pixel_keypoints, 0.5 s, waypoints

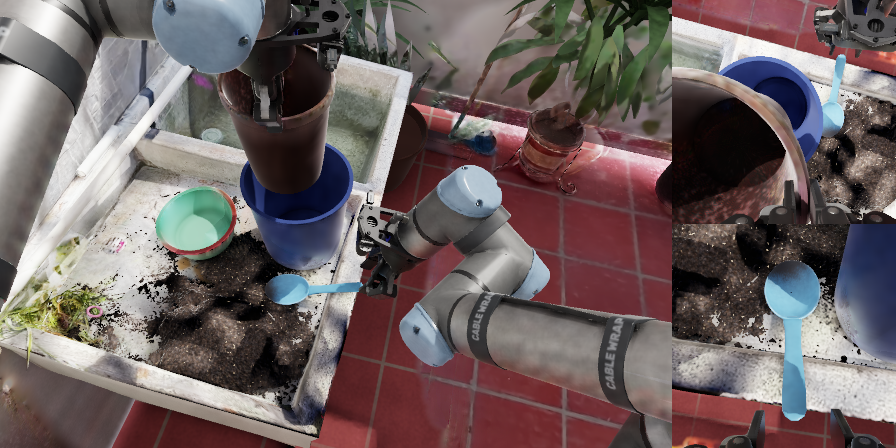R 56 98 888, -42 46 78, 10 -83 55, 48. L -85 -142 667, 0 48 88, 2 88 -48, 13. Camera 884, 0 -57 -82

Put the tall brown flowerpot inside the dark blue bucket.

R564539500529607498531554501 L438250500447359505448343496
